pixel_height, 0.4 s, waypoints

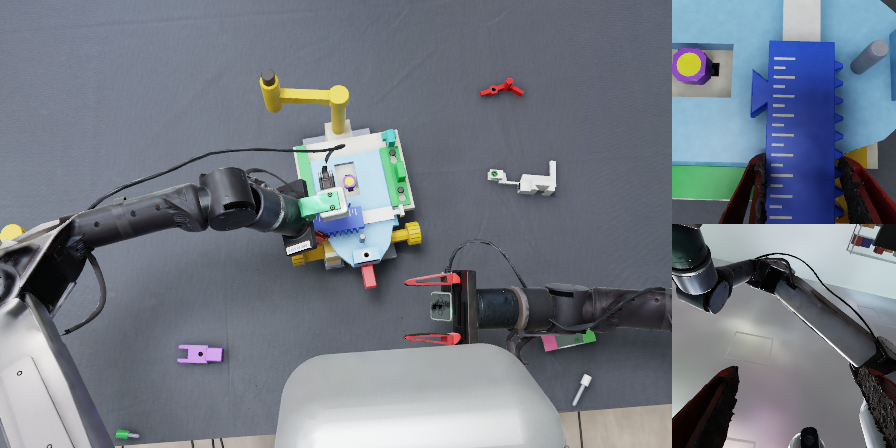R 109 797 96, -98 -21 -4, 0 19 -98, 63. L -27 919 246, 49 87 9, 18 0 -98, 40. Camera 1035, 0 97 26, 100 0 0

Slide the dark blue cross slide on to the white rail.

R417309239502500501501 L323224117500500499495
